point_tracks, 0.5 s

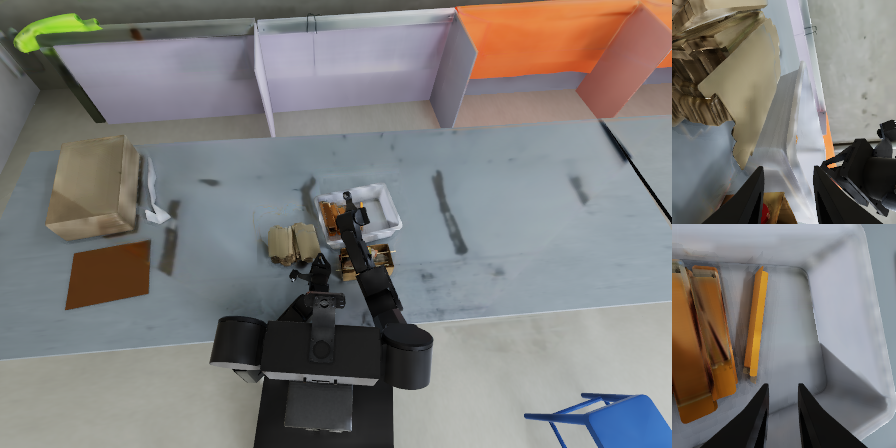R 100 -26 1425, 35 -9 93, 89 -28 -36, 19. L -61 128 1337, -2 -72 69, 23 -68 -70, 32. Camera 1333, 1 -51 -86
0: (351.9, 219.7, 1.314)
1: (356.8, 218.8, 1.433)
2: (365.8, 215.9, 1.418)
10: (319.3, 285.6, 1.254)
11: (321.1, 254.1, 1.319)
12: (318.2, 262.6, 1.355)

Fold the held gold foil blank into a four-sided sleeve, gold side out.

0: (348.3, 222.1, 1.277)
1: (355.3, 215.7, 1.392)
2: (365.7, 212.4, 1.370)
10: (319.6, 289.5, 1.256)
11: (321.7, 256.9, 1.316)
12: (317.9, 267.2, 1.361)
